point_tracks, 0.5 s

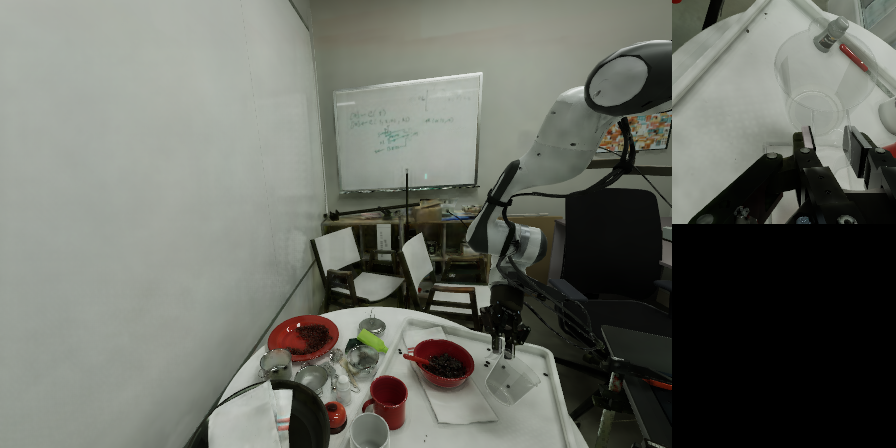R 403 309 651, -37 79 -49, -90 -44 -2, 25. Camera 647, -7 -97 -24
0: (505.7, 305.3, 0.710)
1: (511.0, 355.7, 0.652)
2: (494.4, 347.7, 0.651)

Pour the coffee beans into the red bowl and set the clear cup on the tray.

0: (514.3, 318.6, 0.687)
1: (522.6, 371.7, 0.629)
2: (512.7, 369.4, 0.635)
